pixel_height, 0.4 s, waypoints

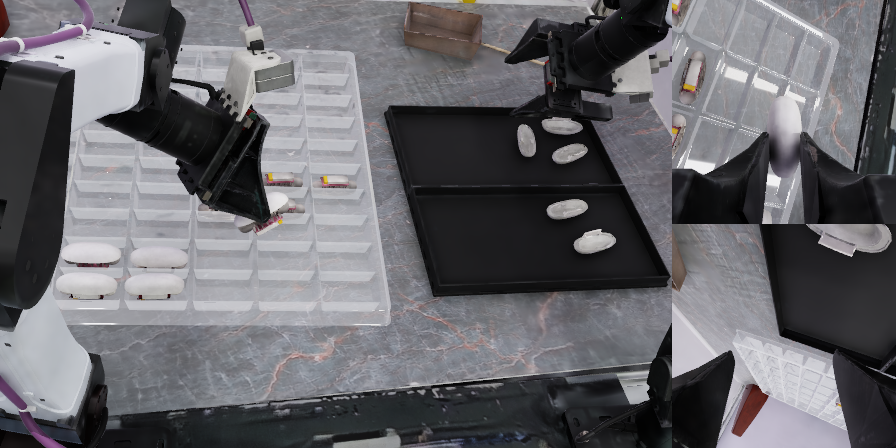R 343 600 758, -21 90 38, 7 40 -91, 75. L 11 593 504, 82 56 11, 38 -38 -85, 22. Camera 713, 12 77 63, 99 -16 0

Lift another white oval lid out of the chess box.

R541106076464520483501 L239233104515525525478
